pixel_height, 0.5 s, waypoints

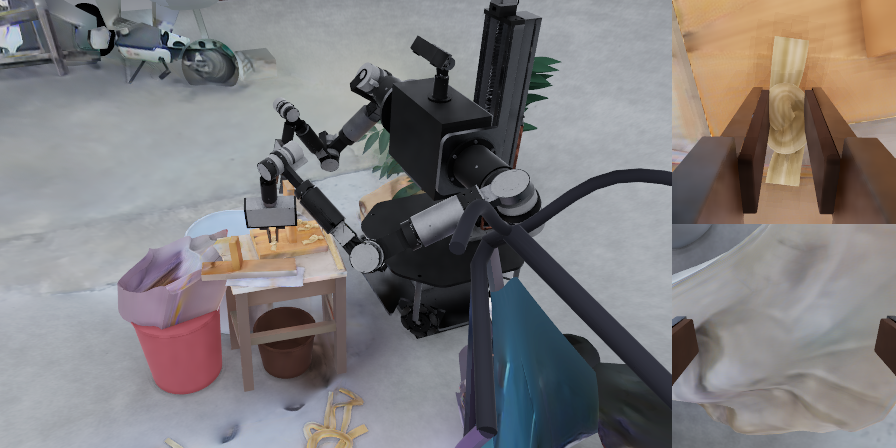R -223 1174 1983, -21 97 -10, -34 3 94, 74. L -183 1014 1410, -3 95 31, 100 0 9, 14. Camera 1529, 0 56 83, 100 0 0

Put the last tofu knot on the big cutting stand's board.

L271237505500500500499
